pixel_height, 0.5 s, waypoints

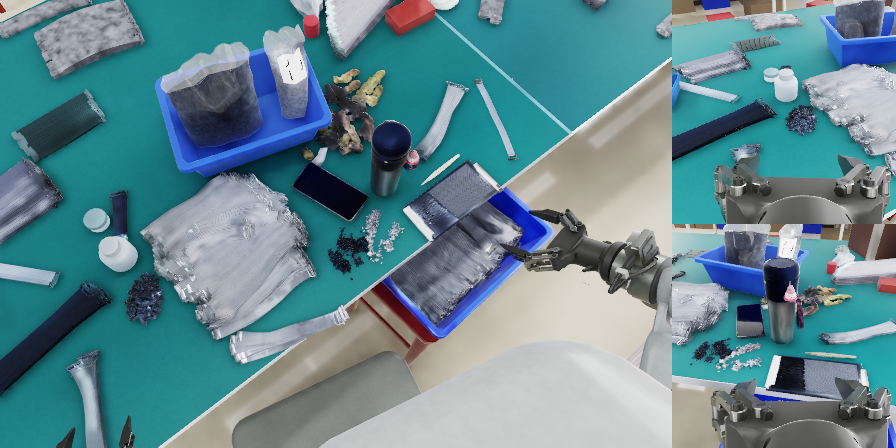R 339 860 363, -58 58 56, 68 -3 73, 89. L -380 870 22, -15 58 80, 98 -2 19, 89. Camera 1051, 0 92 40, 100 0 0

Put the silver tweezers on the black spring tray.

R517224182499488492500
